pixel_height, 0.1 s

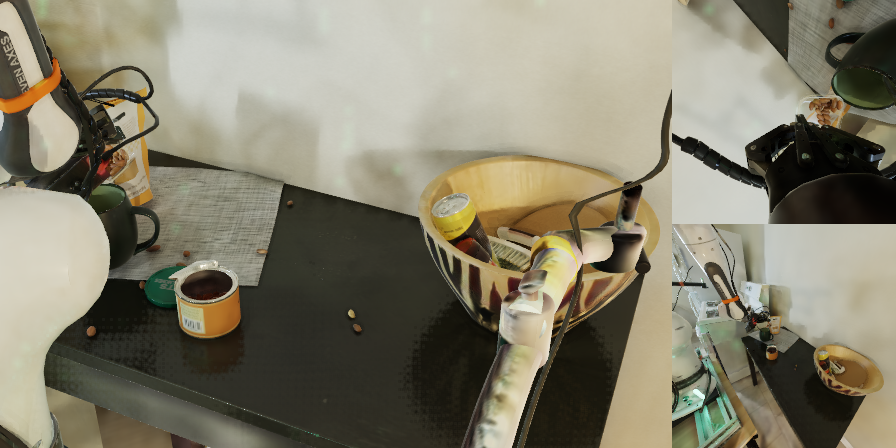R -308 557 1090, 45 34 83, -74 67 12, 3. Camera 761, 0 54 84, 100 0 0

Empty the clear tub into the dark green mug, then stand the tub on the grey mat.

R107137212515489492497
